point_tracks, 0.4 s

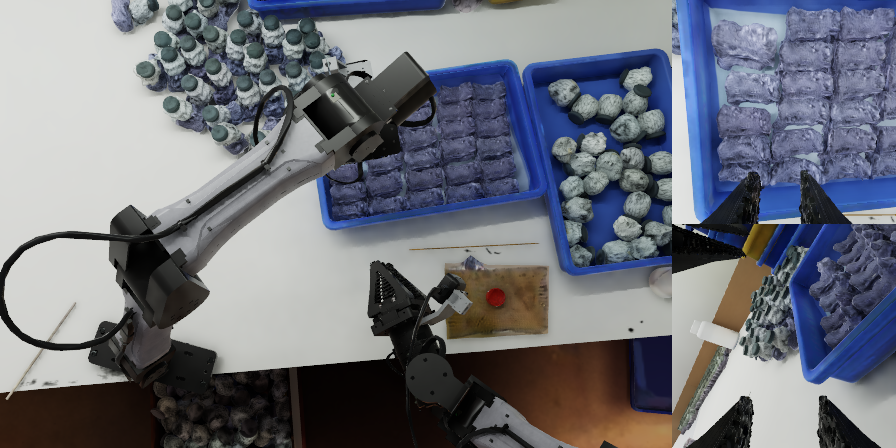R 69 69 818, -35 -86 38, 49 17 85, 35. L 38 -123 811, 10 -10 99, 98 -17 -11, 22. Camera 952, 0 -21 -98
0: (416.3, 348.1, 0.773)
1: (374.9, 269.0, 0.795)
2: (390.5, 272.8, 0.841)
10: (357.2, 134.1, 0.692)
11: (376.3, 136.2, 0.808)
12: (347.9, 141.5, 0.813)

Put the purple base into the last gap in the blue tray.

done
